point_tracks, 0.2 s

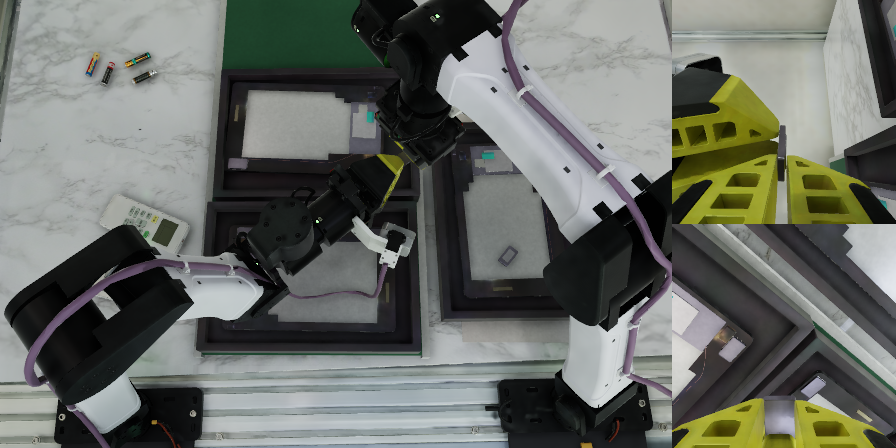R 98 -96 755, 2 30 95, 64 72 -25, 15. L 77 -77 761, 76 -61 20, 0 31 95, 3. Camera 856, -3 -30 -95
0: (423.4, 102.2, 0.641)
1: (403.0, 139.7, 0.759)
2: (421.4, 158.5, 0.751)
10: (324.5, 221.5, 0.737)
11: (394.7, 168.2, 0.772)
12: (396.4, 161.0, 0.750)

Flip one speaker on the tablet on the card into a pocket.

0: (423.1, 101.9, 0.641)
1: (404.6, 141.3, 0.759)
2: (419.8, 156.8, 0.752)
10: (324.5, 221.5, 0.737)
11: (394.8, 167.7, 0.770)
12: (396.3, 161.4, 0.751)
